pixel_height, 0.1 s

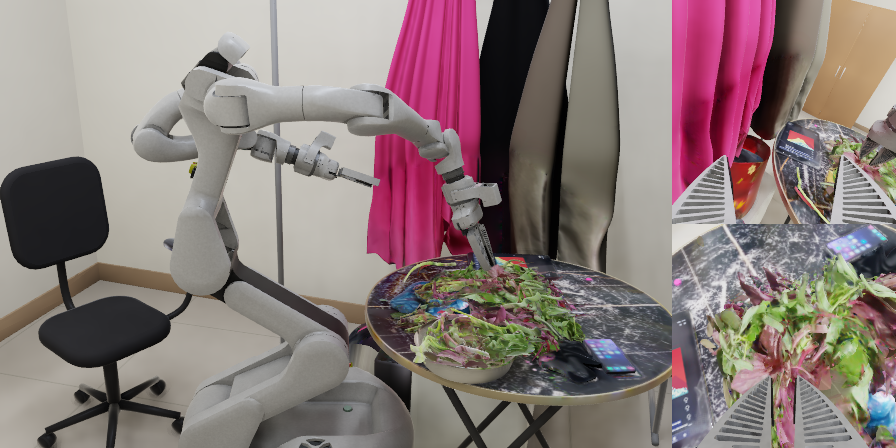R 401 752 1759, 38 91 -19, -46 0 -89, 25. L 109 623 2063, 94 34 0, 11 -32 -94, 118. Base. Camera 852, 0 34 94, 100 0 0

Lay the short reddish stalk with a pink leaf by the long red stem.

R487264097500500500501 L373183229 B500500500
